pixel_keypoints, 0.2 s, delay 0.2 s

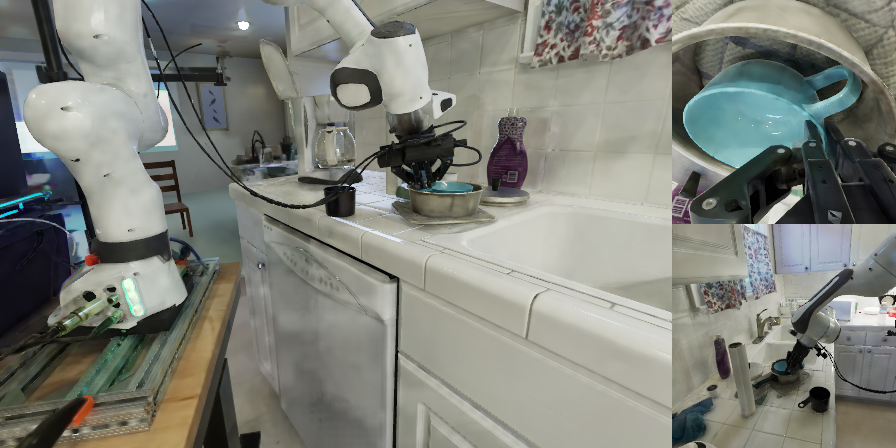R 208 -78 745, 35 69 64, -91 10 40, 5. Camera 198, -3 -96 -28

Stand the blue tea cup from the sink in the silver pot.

R581384500599448497583451503
